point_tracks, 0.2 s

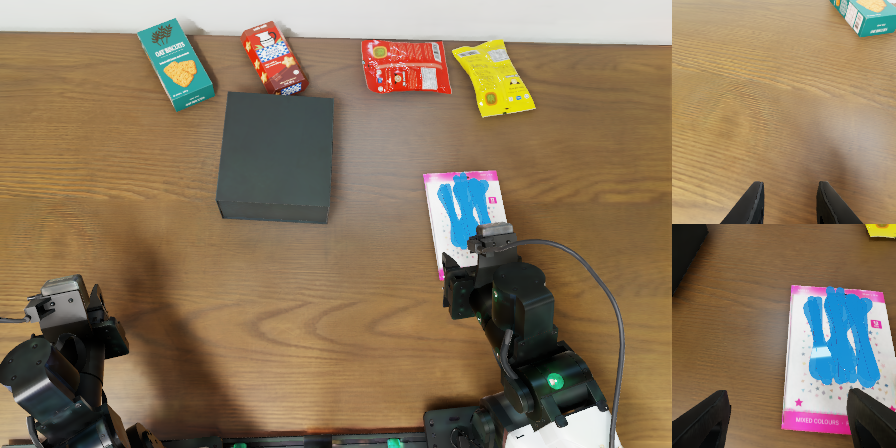R 189 48 824, -16 -54 83, 98 -14 10, 58. L -340 98 775, -23 -66 72, 97 -20 13, 25. Camera 924, 7 -34 -94
0: (499.5, 312.2, 0.725)
1: (440.4, 261.0, 0.820)
2: (492.1, 253.0, 0.828)
10: (79.1, 369.2, 0.689)
11: (104.0, 291.9, 0.778)
12: (70.3, 299.0, 0.772)

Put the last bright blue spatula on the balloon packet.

0: (496.7, 323.9, 0.722)
1: (439.1, 264.2, 0.811)
2: (493.0, 258.0, 0.819)
10: (79.2, 369.2, 0.689)
11: (104.3, 291.8, 0.778)
12: (70.3, 299.0, 0.772)
